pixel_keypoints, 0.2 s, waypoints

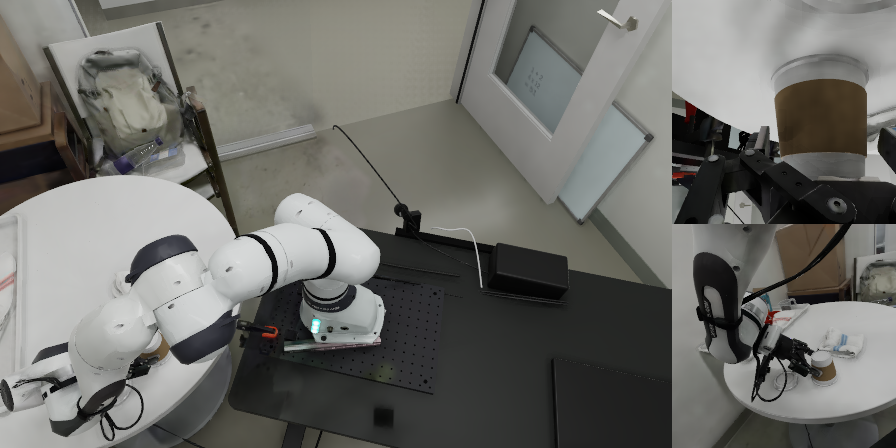R -492 319 1253, 49 -7 87, -75 -53 38, 89. Camera 1254, 1 -59 -80

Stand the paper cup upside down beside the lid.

R272703498326701498301662498
